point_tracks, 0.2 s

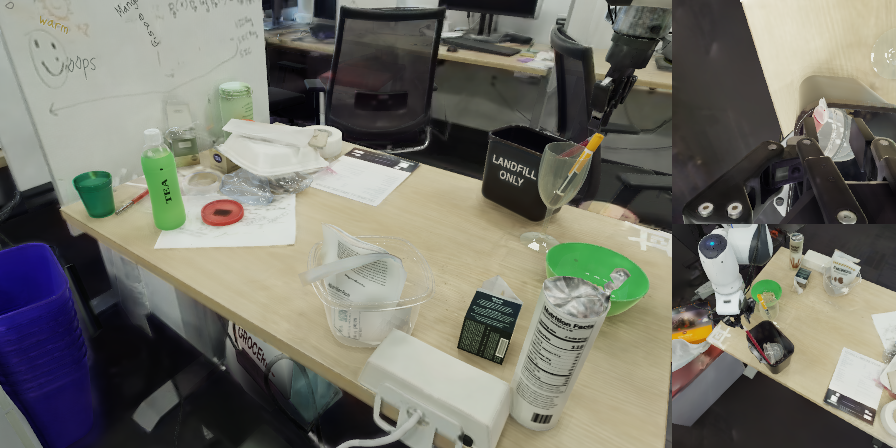R 529 -205 896, -7 81 58, -77 32 -54, 30. Camera 522, 2 -85 -53
0: (625.8, 60.5, 0.827)
1: (604.9, 119.4, 0.910)
2: (593.7, 124.2, 0.882)

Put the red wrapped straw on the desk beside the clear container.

0: (619.6, 73.9, 0.844)
1: (600.0, 130.4, 0.927)
2: (588.8, 135.6, 0.900)
